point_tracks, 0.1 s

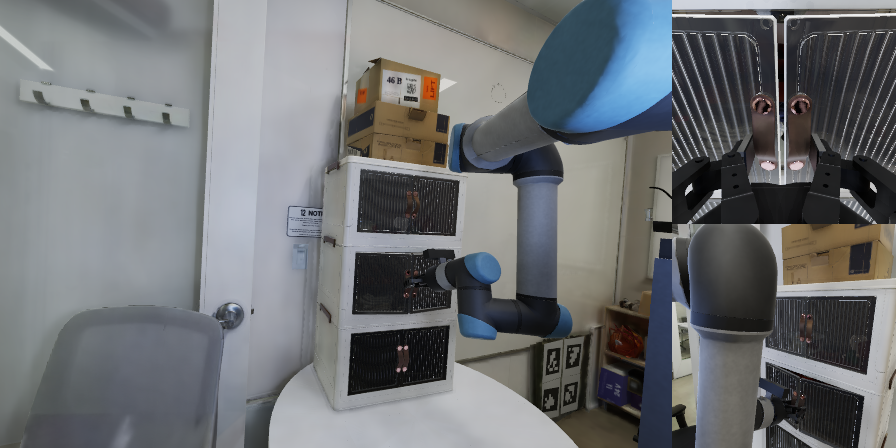R 258 198 884, -31 34 89, 95 5 32, 47. Camera 628, 6 -100 -3
0: (438.2, 278.5, 0.777)
1: (405.7, 284.5, 0.873)
2: (423.1, 284.1, 0.894)

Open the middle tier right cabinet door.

0: (438.7, 278.3, 0.775)
1: (404.1, 284.4, 0.869)
2: (425.6, 283.9, 0.894)
